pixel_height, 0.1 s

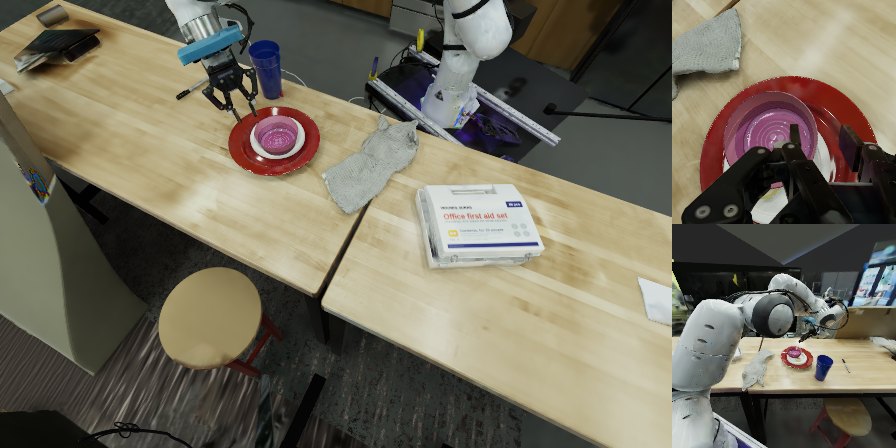R -221 586 626, 37 80 -48, -91 21 -34, 39. Camera 724, 0 88 48, 100 -1 0

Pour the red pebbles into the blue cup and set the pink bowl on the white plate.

done
